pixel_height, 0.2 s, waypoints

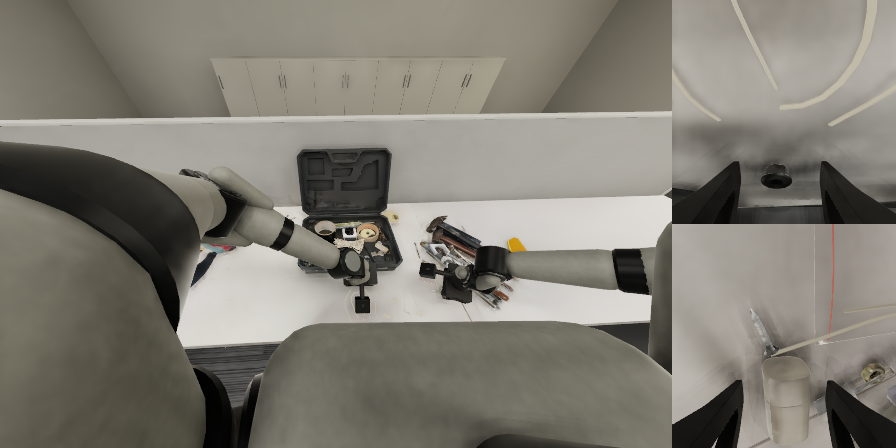R 363 587 279, 7 98 16, 39 -18 90, 45. L 74 593 328, 0 93 36, -100 0 -2, 44. Base. Camera 607, 0 71 71, 100 0 0

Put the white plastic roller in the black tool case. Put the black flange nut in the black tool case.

R447290020500500500498 L357278013500500500496 B500500500
